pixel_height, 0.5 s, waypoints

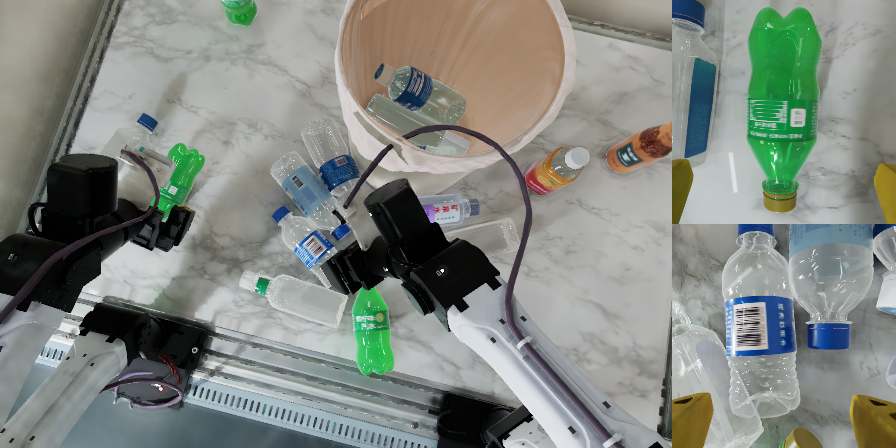R 21 668 68, -49 86 15, 73 31 62, 70. L -286 654 149, 4 87 50, 90 19 -40, 89. Camera 759, 0 99 16, 100 0 0

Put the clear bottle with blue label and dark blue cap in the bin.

R342252102496496507501 L153198105500500500501
